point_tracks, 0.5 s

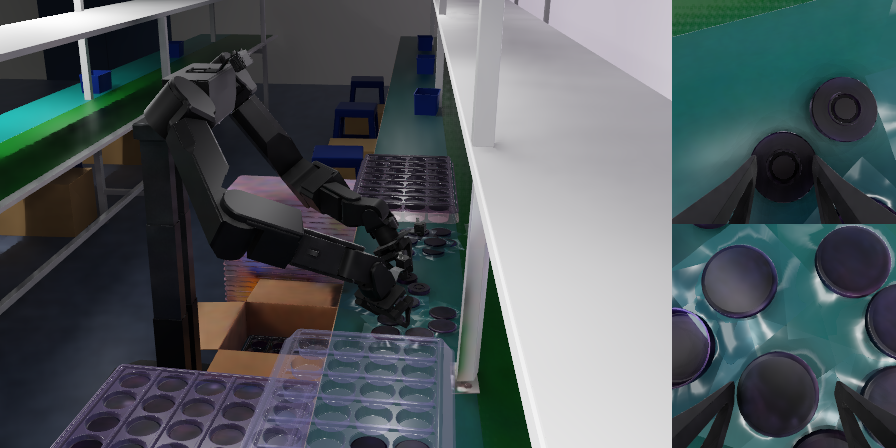R 126 208 1708, 37 69 62, 69 25 -68, 78. L 177 120 1925, 48 87 12, -37 32 -87, 43. Camera 799, 0 -94 -34
0: (374.3, 282.4, 1.633)
1: (376.3, 309.8, 1.741)
2: (408.8, 324.2, 1.674)
10: (383.9, 230.3, 1.911)
11: (402.6, 276.4, 1.898)
12: (409.8, 267.0, 1.953)

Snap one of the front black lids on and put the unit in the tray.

0: (373.8, 283.0, 1.635)
1: (375.7, 310.2, 1.743)
2: (407.9, 324.6, 1.678)
10: (384.5, 230.9, 1.913)
11: (402.7, 277.0, 1.901)
12: (409.7, 267.8, 1.955)
